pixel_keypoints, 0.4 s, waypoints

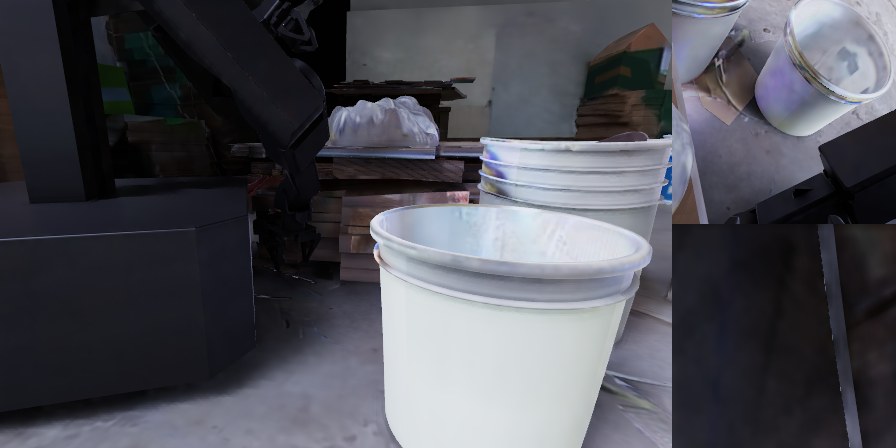R -110 94 870, -6 95 30, 74 -16 65, 82. L -61 -426 814, 57 65 -50, -46 -25 -85, 28. Camera 352, 0 -97 -24

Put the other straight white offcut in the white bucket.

R455502512436578508473562513 L449201500467216496480240503
